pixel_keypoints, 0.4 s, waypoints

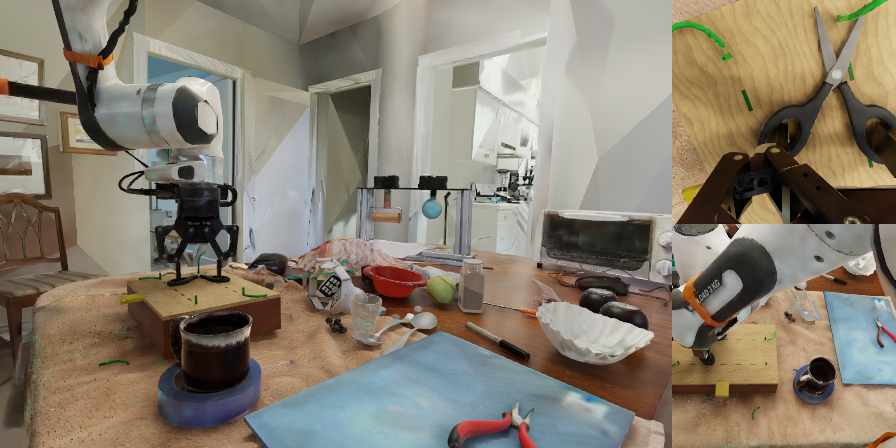R -250 99 634, -2 100 5, 92 -1 38, 61. Camera 233, 3 -100 -9

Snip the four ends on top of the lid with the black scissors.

R364481499340581499387576500
